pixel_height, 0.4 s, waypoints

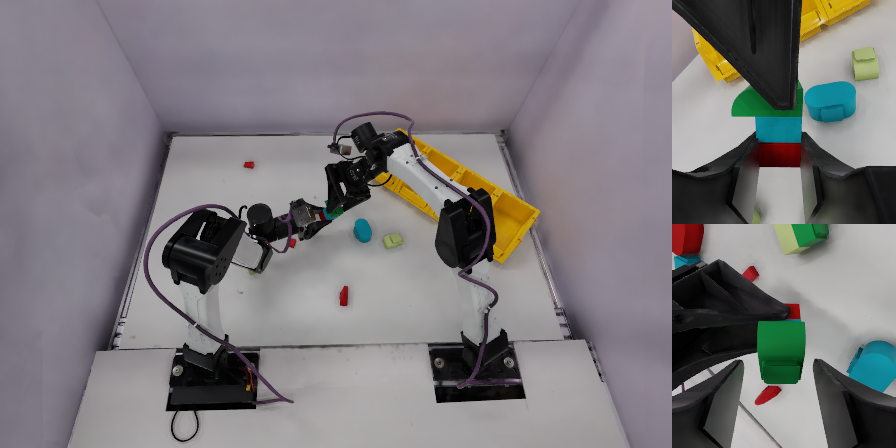R 13 803 536, -62 78 0, 68 54 49, 54. L -18 837 529, 91 3 40, 38 29 -88, 31. Camera 931, 1 86 51, 100 -1 0

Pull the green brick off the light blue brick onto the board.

R336207123500501499499 L326215094500500500469
